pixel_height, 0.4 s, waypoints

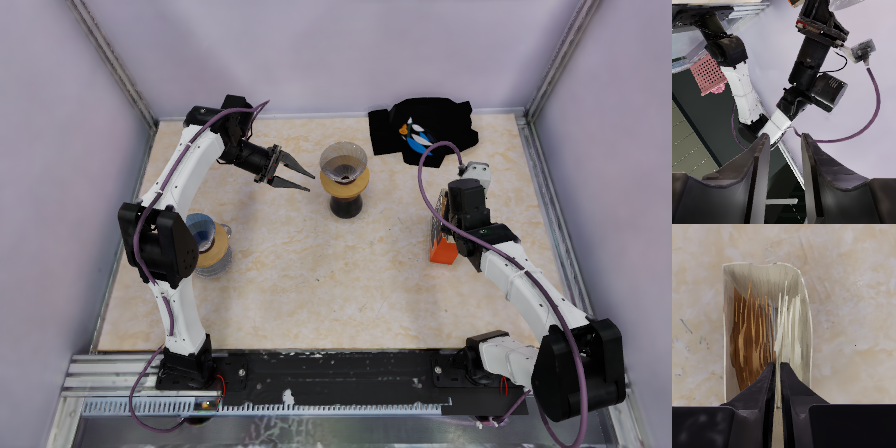R 242 828 476, 15 64 76, 98 0 -19, 6. L -90 691 488, 85 51 -15, 41 -46 79, 22. Camera 955, -3 87 49, 100 4 0

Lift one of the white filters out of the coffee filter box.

R455214123499500500499 L306182264500500500499
